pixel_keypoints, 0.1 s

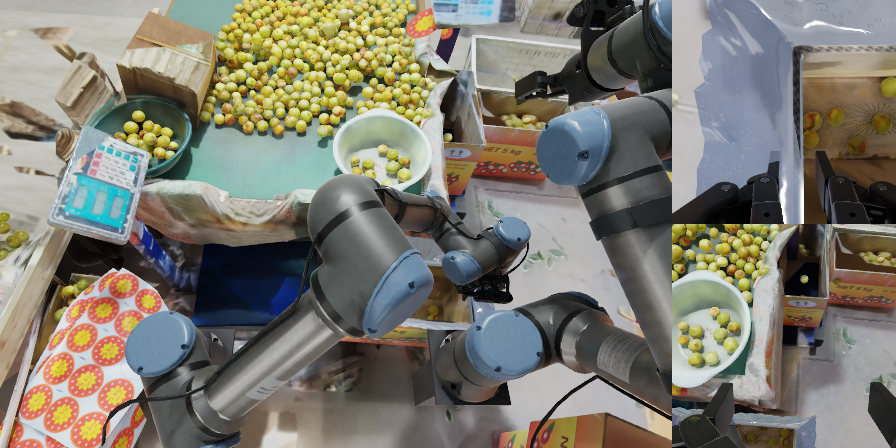R 369 -221 713, -3 -2 100, 100 1 3, 88. L 371 200 1110, -3 60 80, -100 -7 1, 26. Camera 1333, 2 -50 -87

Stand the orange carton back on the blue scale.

L645578512622609511641611511
